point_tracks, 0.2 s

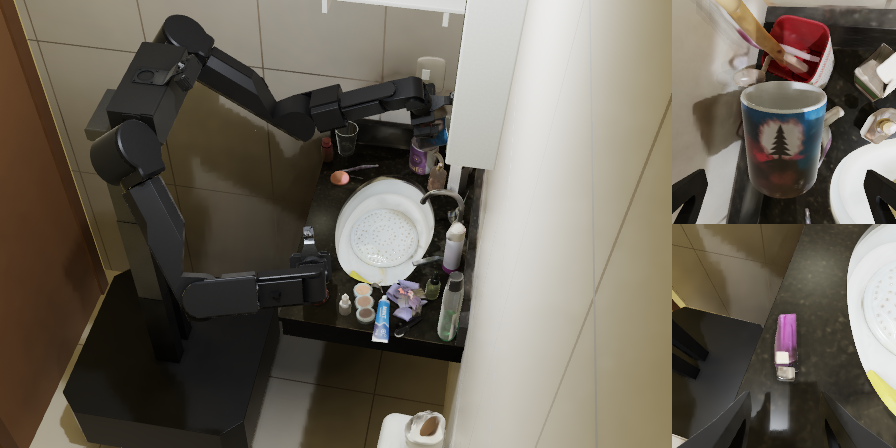R -69 95 2159, -7 -17 98, 100 -7 6, 42. L 263 -288 2312, 38 32 87, 3 93 -35, 100. Base. Camera 1755, 0 -66 -75
0: (311.5, 271.3, 2.041)
1: (297.4, 261.5, 2.157)
2: (321.3, 259.7, 2.161)
10: (418.1, 100.7, 2.208)
11: (432.5, 139.5, 2.291)
12: (429.4, 100.9, 2.334)
base: (0.000, 0.000, 0.000)

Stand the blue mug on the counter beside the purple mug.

0: (312.4, 269.2, 2.053)
1: (297.7, 258.5, 2.167)
2: (321.2, 256.5, 2.172)
10: (418.1, 100.7, 2.208)
11: (432.4, 139.4, 2.291)
12: (429.5, 101.0, 2.334)
base: (0.000, 0.000, -0.001)
